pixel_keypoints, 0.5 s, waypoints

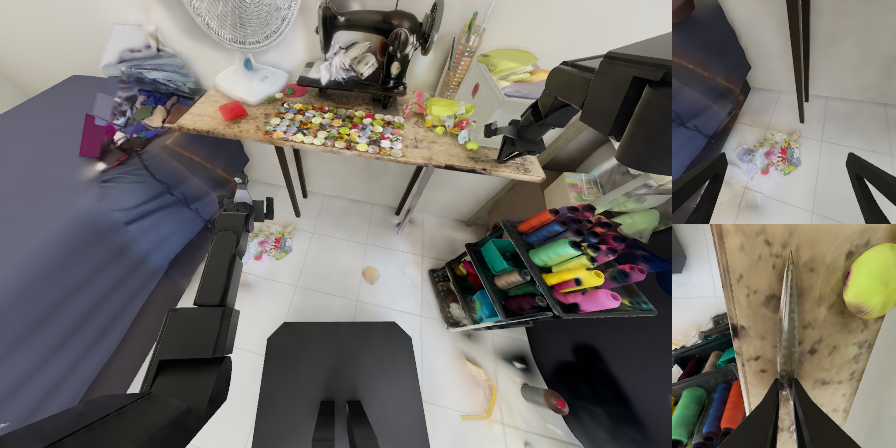R 490 -191 595, 2 42 91, 19 -89 41, 11. L -263 -75 637, -12 -45 88, 99 4 15, 99. Base. Camera 429, 1 -51 -86

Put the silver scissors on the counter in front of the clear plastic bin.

R699350504664407507662399500 B500500500
